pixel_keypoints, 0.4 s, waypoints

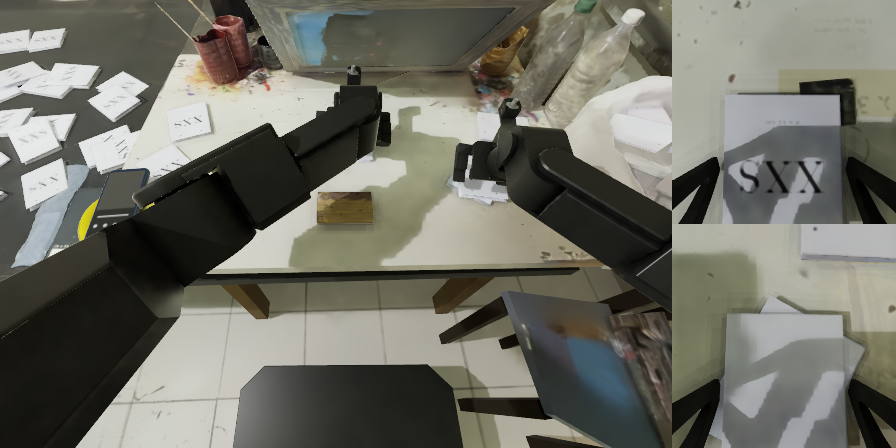R 289 -101 589, 7 3 100, 99 11 -8, 97. L 34 -185 648, 0 3 100, 100 0 0, 99. Base. Camera 482, 0 -50 -86

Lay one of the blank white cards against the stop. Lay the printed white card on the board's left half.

R676403506616421504673429505 L519342505543374504488374504 B500500500
